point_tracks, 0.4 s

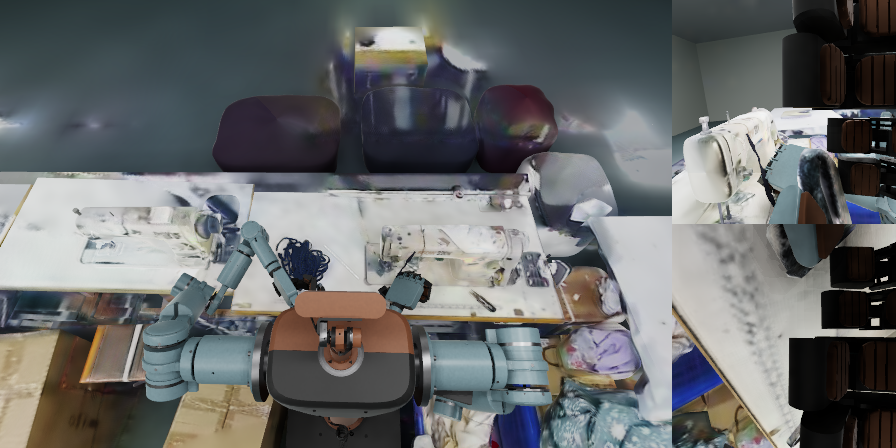R 280 241 1326, 47 51 72, -73 69 -1, 6, tips -69 -83 96, -70 -101 105, -44 -103 98, -14 -82 62, 5 -92 53. L -44 198 1099, 84 -34 41, 54 58 -61, 19, tips -70 83 99, -73 117 109, -46 116 103, -12 83 62, 8 92 54. Camera 1276, -2 -53 -85
0: (401.5, 277.0, 1.240)
1: (415.5, 287.8, 1.326)
2: (410.3, 292.7, 1.326)
3: (-0.069, -0.083, 0.096)
4: (-0.070, -0.101, 0.105)
5: (-0.044, -0.103, 0.098)
6: (-0.014, -0.082, 0.062)
7: (0.005, -0.092, 0.053)
10: (285.5, 307.0, 1.050)
11: (324.6, 294.1, 1.087)
12: (318.1, 285.2, 1.111)
13: (-0.070, 0.083, 0.099)
14: (-0.073, 0.117, 0.109)
15: (-0.046, 0.116, 0.103)
16: (-0.012, 0.083, 0.062)
17: (0.008, 0.092, 0.054)

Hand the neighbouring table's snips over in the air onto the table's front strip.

0: (403.6, 279.3, 1.223)
1: (417.1, 289.9, 1.310)
2: (412.1, 294.6, 1.310)
3: (-0.070, -0.083, 0.096)
10: (285.5, 307.0, 1.050)
11: (324.1, 293.3, 1.089)
12: (318.6, 285.9, 1.109)
14: (-0.073, 0.116, 0.109)
16: (-0.012, 0.082, 0.061)
17: (0.008, 0.092, 0.053)
